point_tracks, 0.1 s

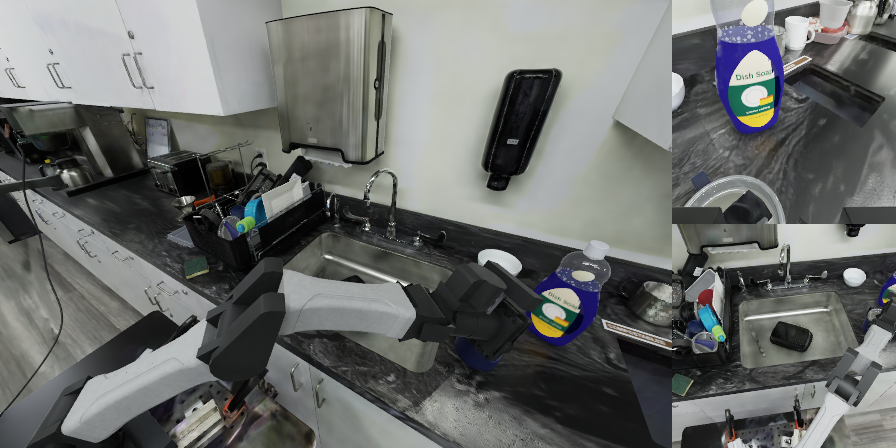R 323 234 495, 89 26 38, 22 47 -85, 24. Camera 721, -3 -85 -52
0: (457.8, 337.9, 0.450)
1: (492.7, 334.0, 0.514)
2: (510.4, 353.9, 0.476)

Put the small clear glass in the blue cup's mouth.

0: (460.3, 326.9, 0.432)
1: (497.6, 321.6, 0.495)
2: (516.7, 341.5, 0.457)
